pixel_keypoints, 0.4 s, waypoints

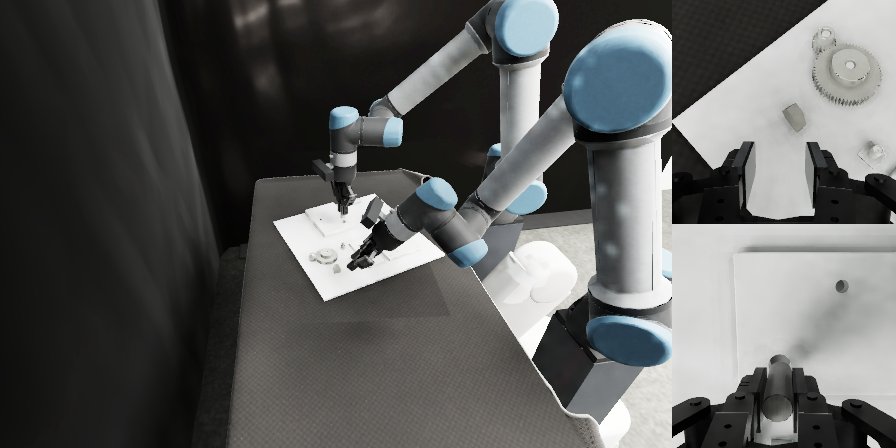R 21 -50 1157, 0 82 57, -45 -51 73, 15. L 50 92 954, -58 54 61, 30 -55 78, 30. Camera 696, -1 -82 -57

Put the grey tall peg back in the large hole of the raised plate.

R507428503509482508506477498 L550517499522544502517565496
